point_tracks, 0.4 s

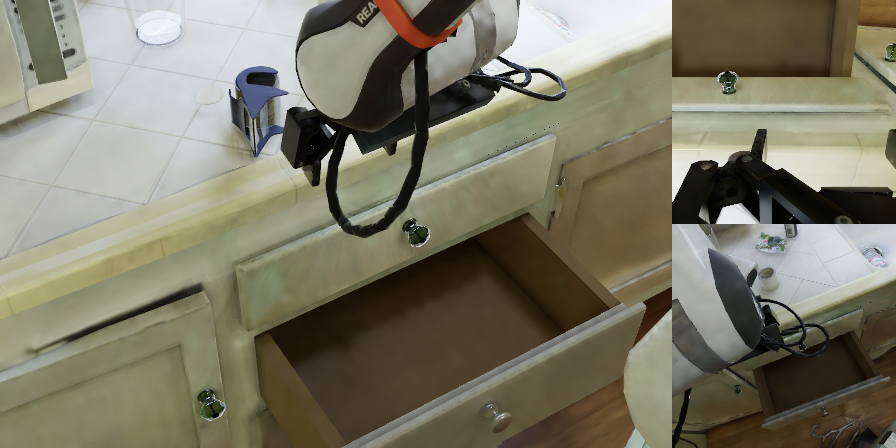R 14 -61 1027, -6 59 81, -87 37 -34, 87. Camera 757, 0 -68 -73
0: (359.9, 82.2, 0.930)
1: (394.1, 146.5, 1.045)
2: (304.5, 182.9, 1.009)

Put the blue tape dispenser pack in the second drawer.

0: (298.6, 2.3, 0.925)
1: (338.3, 78.9, 1.039)
2: (243.5, 106.9, 1.004)
